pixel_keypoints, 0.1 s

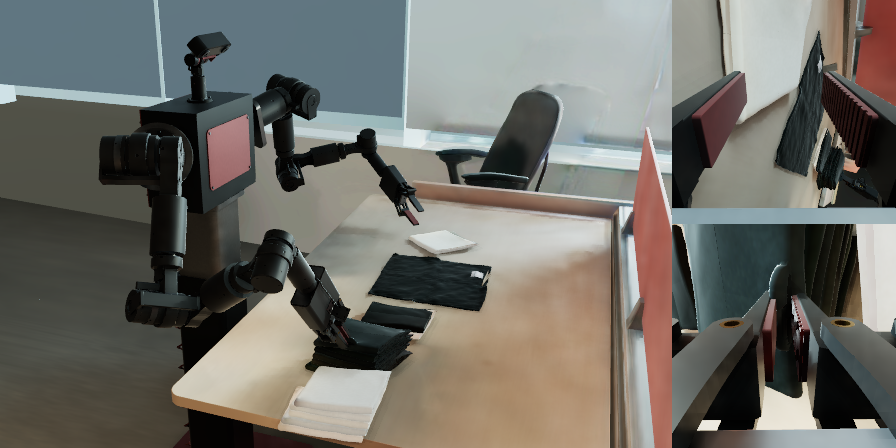R 19 255 1538, 34 62 71, -35 78 -51, 9. L 276 -28 2399, 43 67 -61, 20 -73 -66, 53. Camera 868, 0 -94 -34

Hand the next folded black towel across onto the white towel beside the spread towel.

R489622496510660495507672498 L564455499584475498578502501
